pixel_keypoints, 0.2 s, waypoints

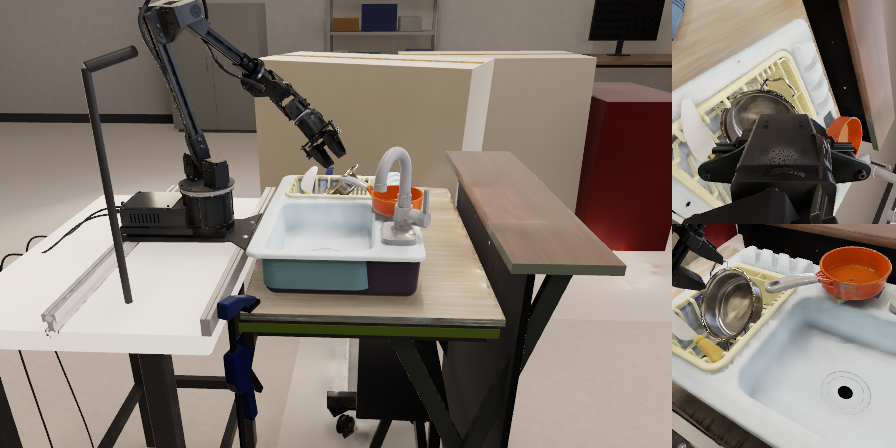R -7 -135 1028, 63 77 7, 60 -43 -67, 32. Camera 421, -1 -92 -39

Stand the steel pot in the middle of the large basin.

R456333488490411485503392488
